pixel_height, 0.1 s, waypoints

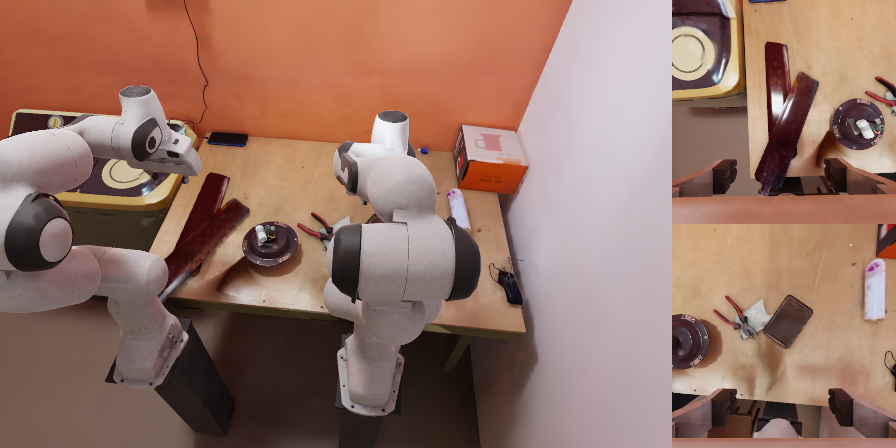R 137 848 799, 0 100 -1, 100 0 -1, 78. L -463 826 863, -2 100 3, 99 2 -15, 78. Camera 1138, 1 76 64, 100 -1 0

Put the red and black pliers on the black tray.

R359212206500460501500
